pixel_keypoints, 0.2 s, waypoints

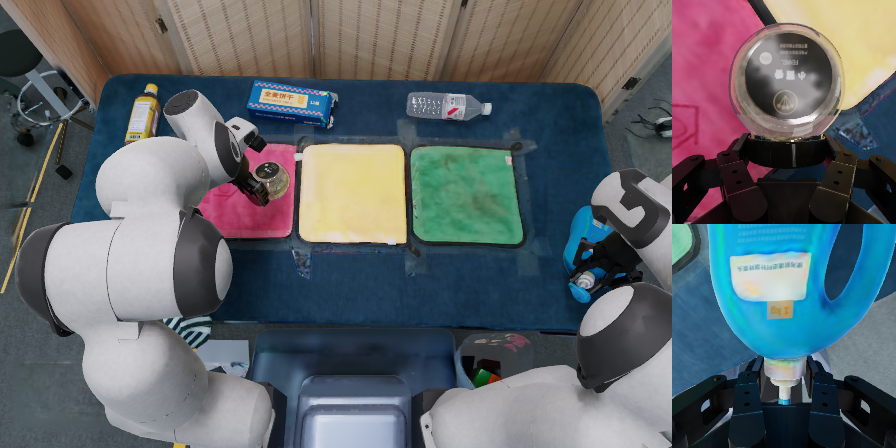R 523 118 1022, -25 61 75, 82 55 -18, 33. L -194 -70 1153, 25 45 86, 76 45 -46, 61. Camera 1141, -1 -40 -92

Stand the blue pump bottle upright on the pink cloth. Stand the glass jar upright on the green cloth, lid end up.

R784497482735552463743563467 L424391507450448503436444487
